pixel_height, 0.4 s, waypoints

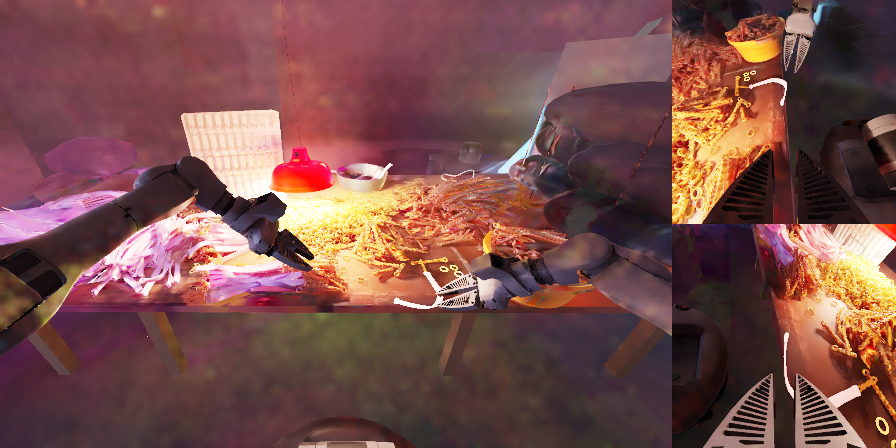R 292 551 538, -57 72 39, 22 -33 92, 26. L -74 443 566, 69 72 9, -5 18 -98, 29. Base. Camera 626, 0 50 86, 100 0 0

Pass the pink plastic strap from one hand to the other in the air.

R424304027498499496501 L307262182500500500501 B500500500
